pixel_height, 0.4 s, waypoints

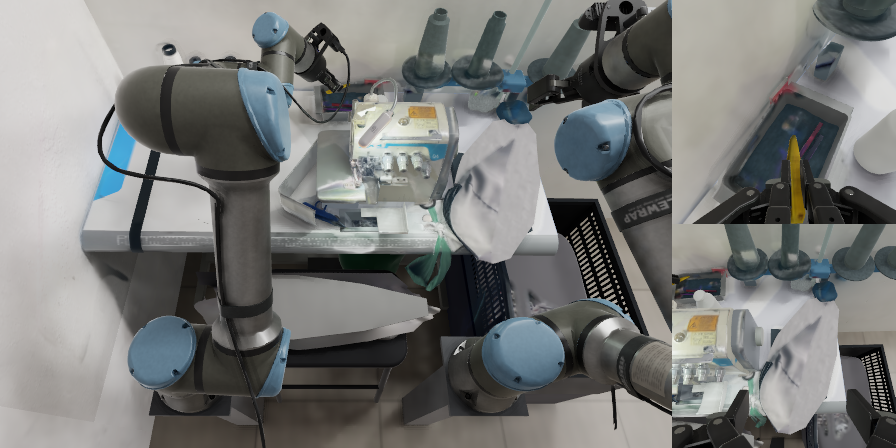R 399 515 539, 2 88 47, 100 -1 -2, 87. L 22 806 908, 52 78 35, 56 0 -83, 12. Camera 919, 2 87 50, 100 -2 0

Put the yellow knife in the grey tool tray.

L341084080500501500488
